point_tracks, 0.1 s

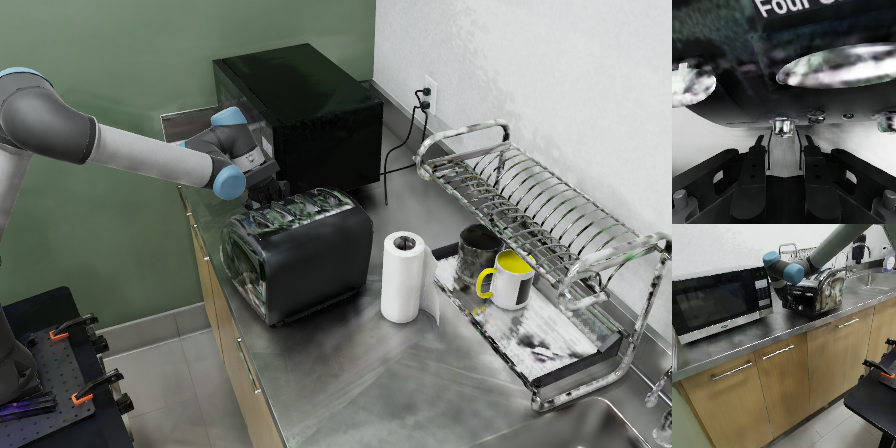R -147 -12 1593, 40 85 34, -84 49 -24, 22. Camera 1009, 0 -80 -60
0: (257.9, 178.4, 1.552)
1: (285.7, 215.4, 1.598)
2: (271.7, 223.4, 1.588)

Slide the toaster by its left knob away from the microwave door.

0: (259.1, 180.0, 1.555)
1: (282.9, 219.1, 1.598)
2: (276.2, 222.9, 1.594)
